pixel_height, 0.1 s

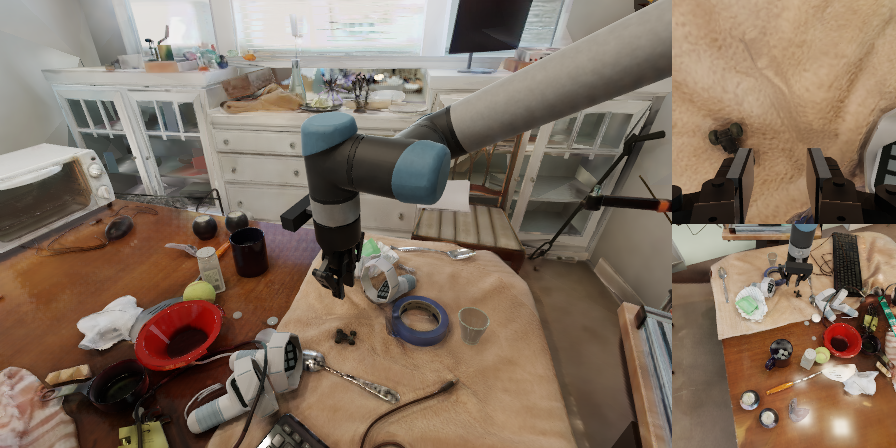R 8 402 453, 7 100 7, 54 -10 84, 28. Camera 511, -1 52 86, 100 1 0

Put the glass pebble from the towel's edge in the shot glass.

R293295070495485505501
